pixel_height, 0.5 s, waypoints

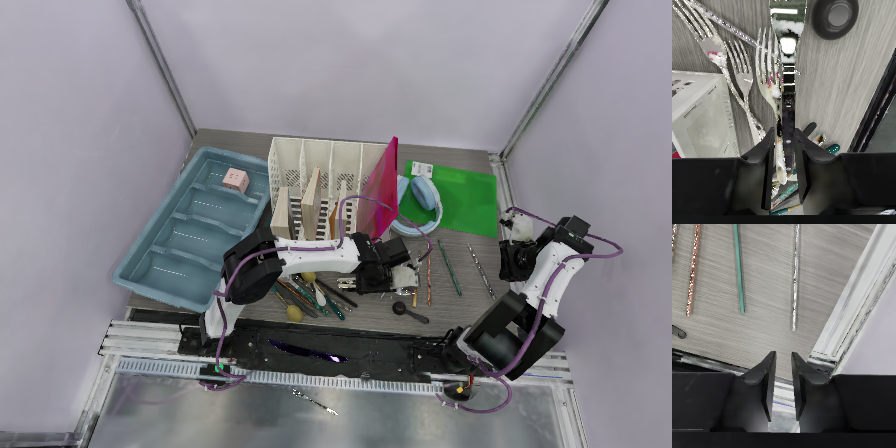R 452 833 355, -10 91 40, 97 1 23, 17. L 101 922 347, 28 96 5, -1 5 -100, 18. Camera 978, 1 86 51, 100 -2 0

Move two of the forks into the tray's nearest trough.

R506273144500500500501 L370283091502500494482
